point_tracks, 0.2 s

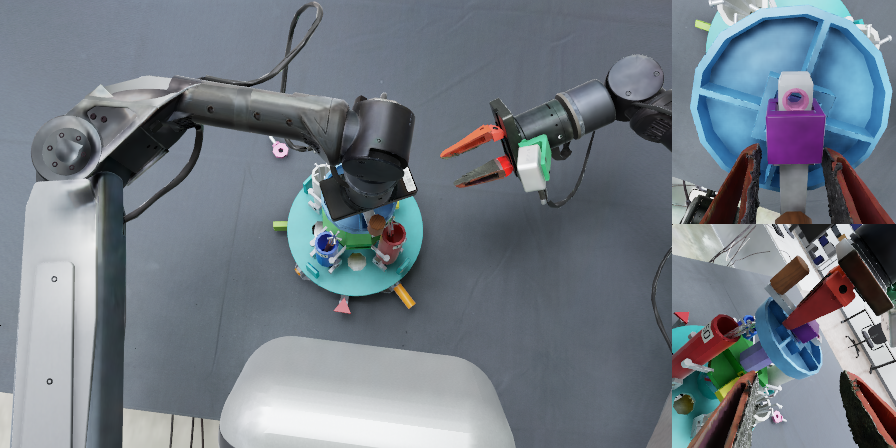R 159 -77 793, -90 41 15, -42 -71 -57, 41. L 39 -25 807, 0 21 98, 95 -31 7, 31. Camera 1027, 0 -26 -96
0: (546.6, 124.8, 0.774)
1: (465.5, 182.4, 0.810)
2: (451.2, 146.3, 0.775)
10: (371.4, 179.7, 0.689)
11: (384.1, 199.3, 0.809)
12: (347.6, 211.3, 0.805)

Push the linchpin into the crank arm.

0: (546.6, 124.8, 0.774)
1: (465.6, 182.6, 0.810)
2: (451.1, 146.0, 0.775)
10: (372.9, 181.5, 0.689)
11: (386.3, 202.4, 0.808)
12: (347.6, 214.9, 0.803)
